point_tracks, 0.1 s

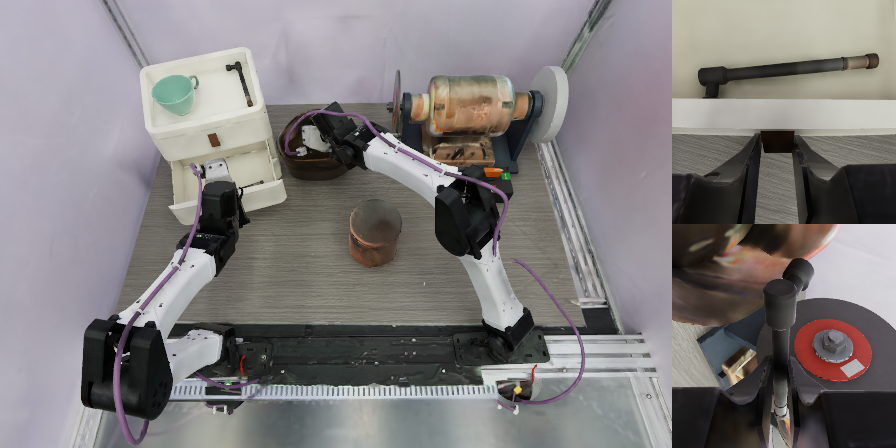R 69 -221 983, 8 -37 93, 0 -93 -37, 11. L -249 -38 933, -21 -47 86, 96 -25 10, 21. Camera 909, -4 -49 -87
0: (363.1, 144.0, 0.872)
1: (363.6, 141.8, 0.989)
2: (363.9, 129.2, 0.978)
10: (229.8, 232.9, 0.830)
11: (239.3, 205.9, 0.934)
12: (222.4, 210.1, 0.931)

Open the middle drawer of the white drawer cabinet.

0: (363.1, 144.0, 0.872)
1: (363.7, 139.6, 0.987)
2: (363.8, 131.5, 0.980)
10: (229.8, 232.9, 0.830)
11: (235.1, 206.9, 0.933)
12: (226.7, 209.0, 0.932)
